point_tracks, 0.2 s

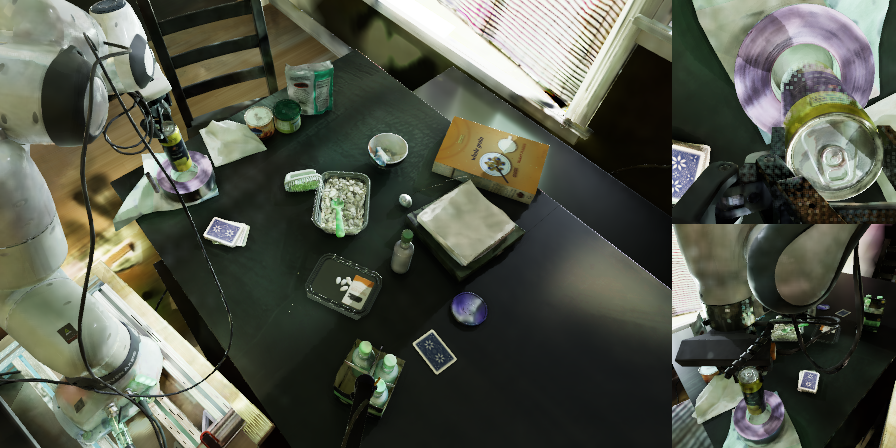R -430 -235 1184, 3 53 84, 6 -84 53, 57. Camera 1086, 0 -53 -85
0: (149.2, 94.8, 1.082)
1: (162.5, 142.5, 1.163)
2: (170.2, 120.2, 1.204)

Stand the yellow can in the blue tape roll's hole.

0: (153.3, 102.8, 1.101)
1: (166.7, 146.1, 1.187)
2: (172.1, 130.2, 1.217)
